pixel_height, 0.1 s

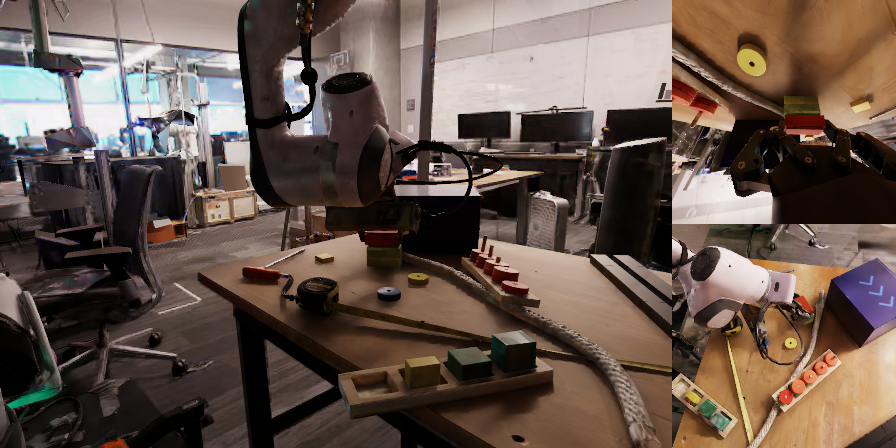R 82 200 782, 16 77 62, -97 0 26, 64. Camera 258, -1 22 98, 100 3 0

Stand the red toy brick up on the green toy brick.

R384236059501500499459
